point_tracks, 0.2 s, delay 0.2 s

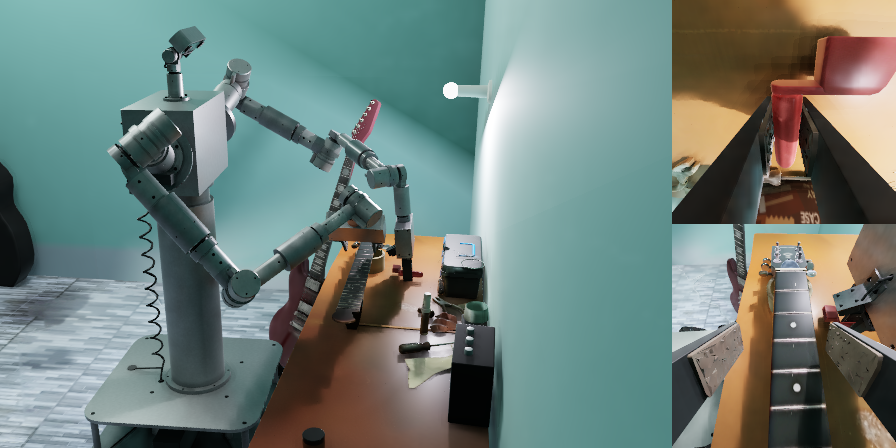R 66 60 1928, 12 43 89, 99 5 -16, 71. L 204 145 2003, 10 95 29, 14 -30 94, 15. Camera 841, 0 -94 -34
0: (356.0, 227.4, 1.820)
1: (343.9, 245.3, 1.935)
2: (376.9, 247.2, 1.920)
10: (404.9, 235.1, 1.968)
11: (408.2, 273.0, 2.019)
12: (407.7, 277.6, 1.986)

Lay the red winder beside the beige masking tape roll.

0: (354.0, 223.1, 1.810)
1: (340.5, 241.2, 1.925)
2: (376.4, 243.2, 1.909)
10: (405.1, 236.3, 1.968)
11: (408.6, 274.4, 2.017)
12: (408.2, 278.2, 1.990)
